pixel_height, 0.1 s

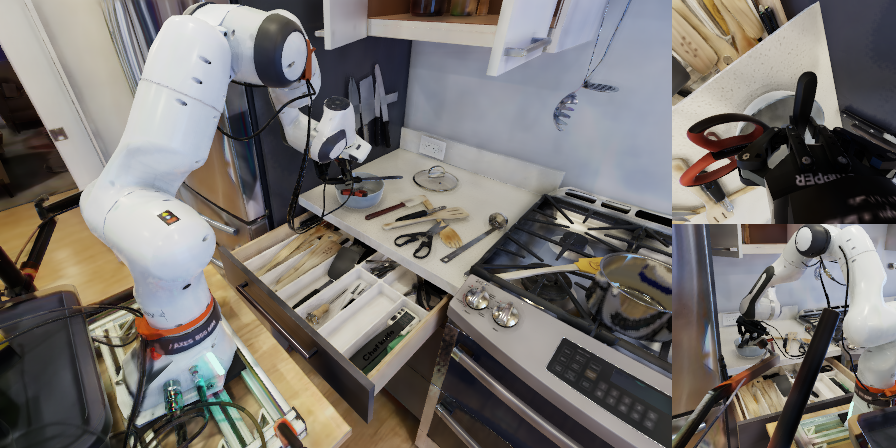R 26 556 1048, 8 90 43, -19 -41 89, 27. Camera 639, -1 58 81, 100 2 0

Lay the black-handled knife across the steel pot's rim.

R346172112499500501473
